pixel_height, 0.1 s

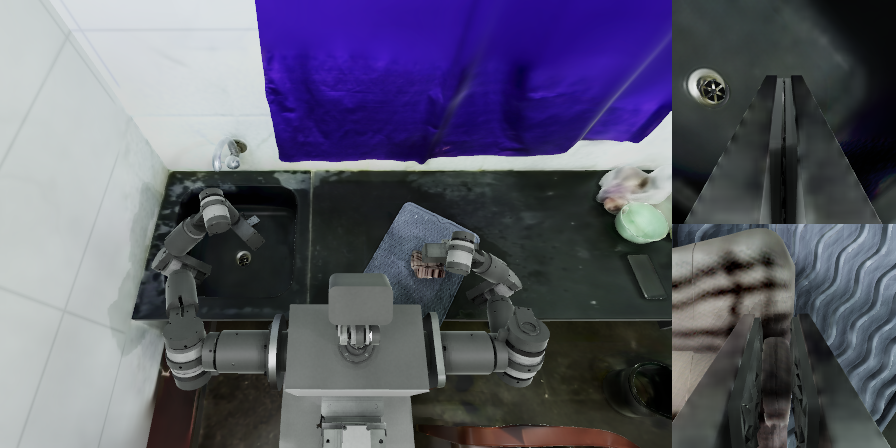R 355 1162 453, 9 98 17, 100 -9 -4, 8. L -279 1088 503, 14 99 7, 70 -5 -71, 0. Camera 1208, -1 89 46, 100 1 0

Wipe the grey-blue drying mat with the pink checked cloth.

R441264047497500500492 L256239122502507499500
